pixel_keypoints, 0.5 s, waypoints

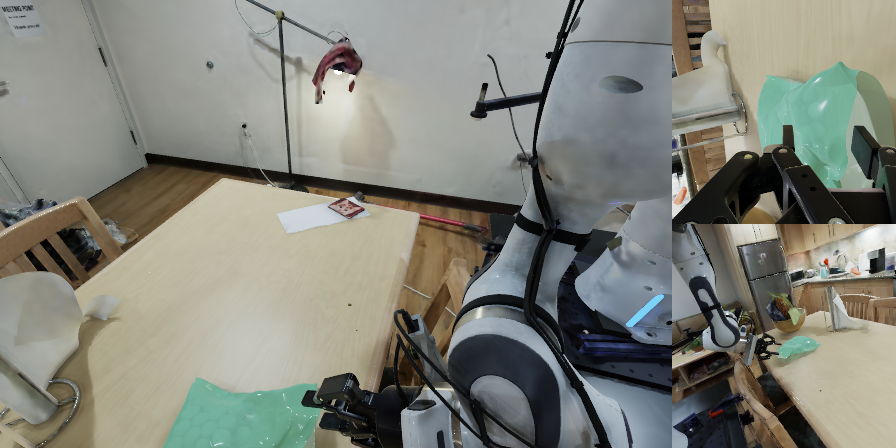R -24 268 476, -80 22 56, 47 81 34, 47. Camera 596, 0 -81 -59

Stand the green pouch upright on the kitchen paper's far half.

R536791533457760534478798528
